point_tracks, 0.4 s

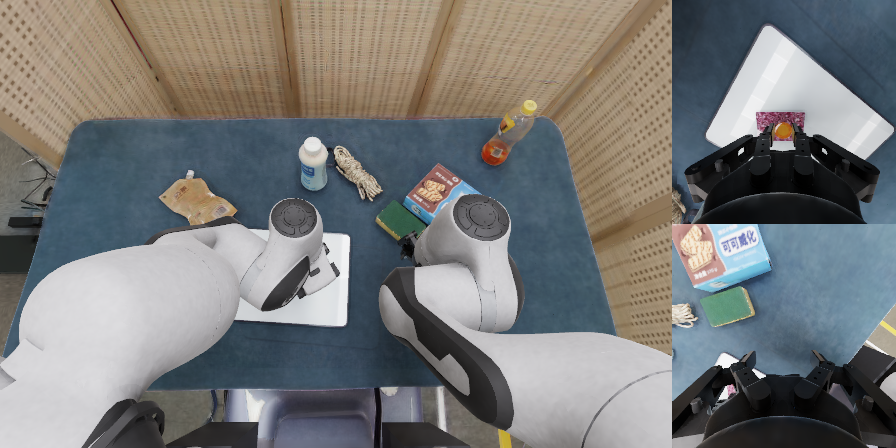R 170 105 760, -3 35 94, 51 81 -29, 85. L -78 108 853, -5 36 93, -85 47 -23, 27. Camera 877, 3 -36 -93
0: (434.0, 259.8, 0.648)
1: (403.5, 253.8, 0.775)
2: (432.7, 296.6, 0.745)
10: (300.2, 256.0, 0.741)
11: (293.5, 275.5, 0.848)
12: (311.1, 265.3, 0.859)

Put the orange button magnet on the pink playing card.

0: (434.0, 259.6, 0.648)
1: (403.4, 253.7, 0.775)
2: (432.8, 296.5, 0.745)
10: (301.4, 254.4, 0.750)
11: (300.5, 270.9, 0.860)
12: (308.1, 266.7, 0.864)
